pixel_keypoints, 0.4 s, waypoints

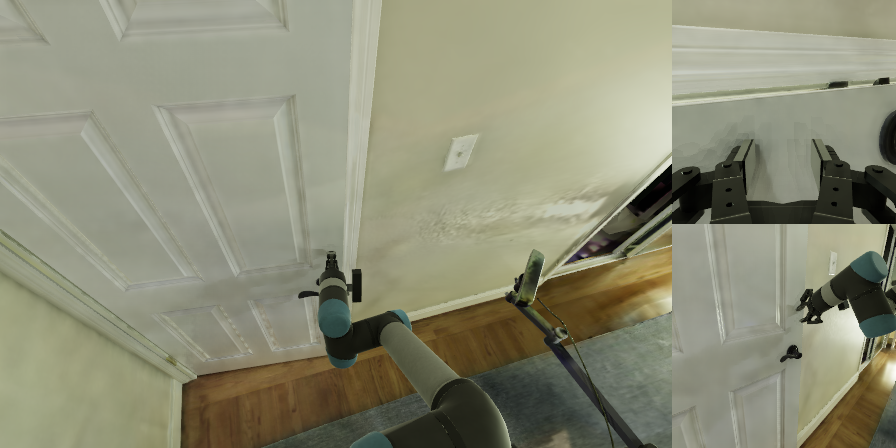R -14 118 1002, -4 -37 93, 2 93 37, 40. Camera 1117, 0 -62 -78

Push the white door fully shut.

R496572527494528521495553523
